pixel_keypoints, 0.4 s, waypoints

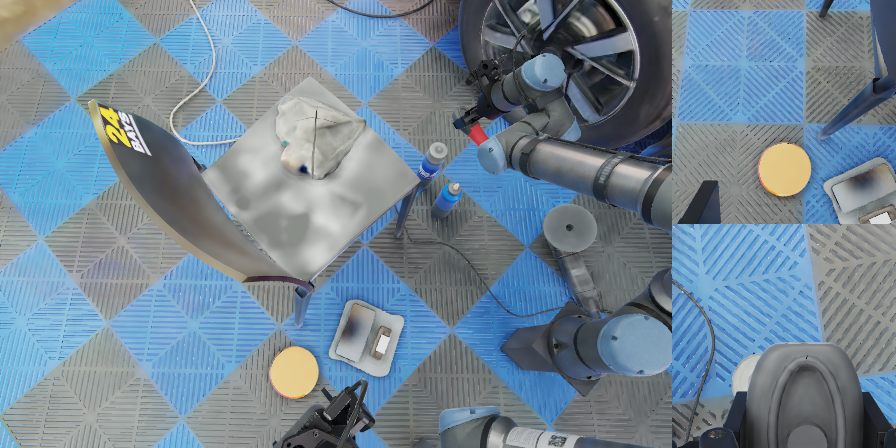R 355 -288 1136, -25 7 97, 81 -54 24, 52. L -46 271 572, -36 -5 93, 70 -68 23, 88. Camera 1383, 0 -30 -95

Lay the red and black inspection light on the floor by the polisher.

R657378662634396655643393643
